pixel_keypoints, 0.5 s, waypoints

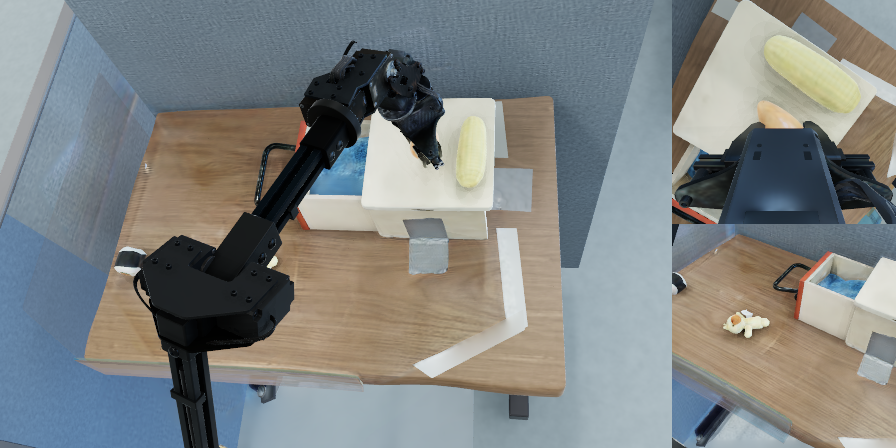R 96 -90 733, 40 31 86, 43 77 -47, 32. Camera 767, -21 -44 -87

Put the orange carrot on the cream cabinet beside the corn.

R557323530578367529605428521
